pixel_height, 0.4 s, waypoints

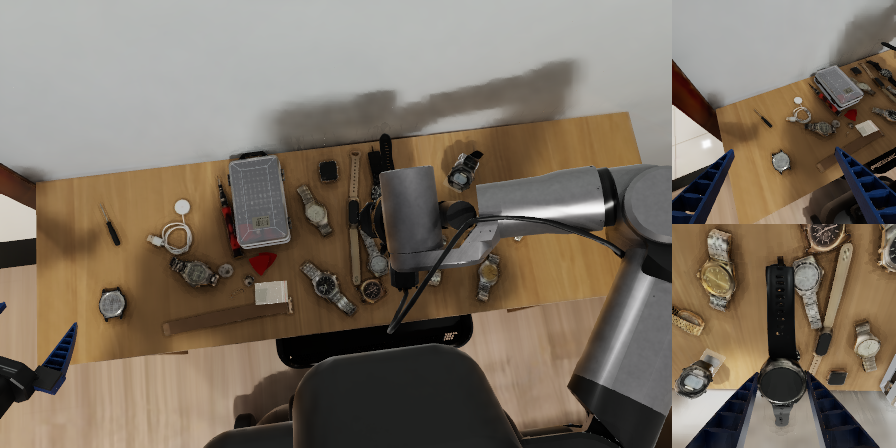R 96 919 233, 3 96 27, -99 6 -10, 45. L -407 770 41, 22 59 77, 96 -1 -27, 101. Camera 1031, 0 97 22, 100 0 0

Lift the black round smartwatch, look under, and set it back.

R423206064470524507490
